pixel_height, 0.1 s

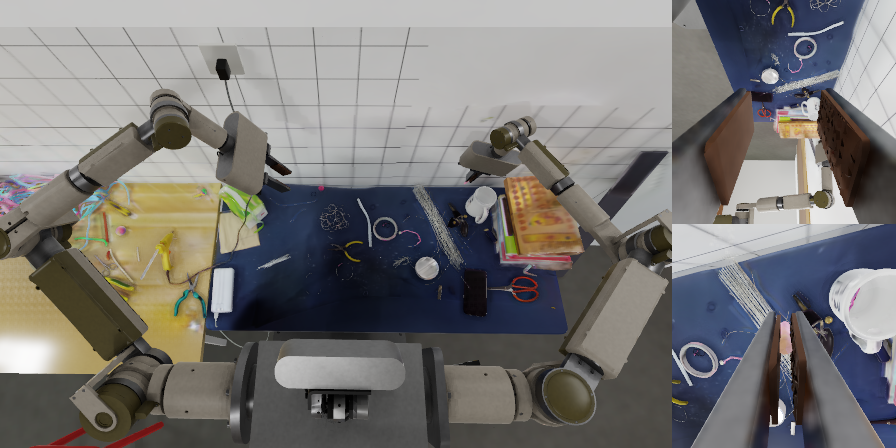R 427 1042 573, -11 99 8, 97 13 -21, 5. L -129 736 400, 53 85 -1, 2 0 100, 36. Camera 1260, -1 93 37, 100 1 0

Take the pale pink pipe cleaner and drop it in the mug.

R493188178491506487496 L283180524500500500499
